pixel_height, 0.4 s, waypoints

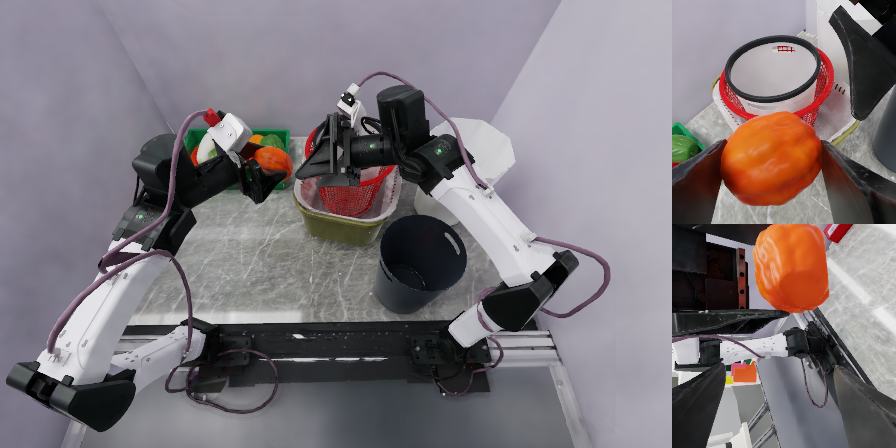R -36 454 380, -94 31 16, 35 82 45, 88. L -121 456 417, 73 8 67, 67 11 -74, 75. Camera 864, 2 86 51, 100 -2 0

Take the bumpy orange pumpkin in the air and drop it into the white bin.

R310172421501497503501 L270165422507501491460
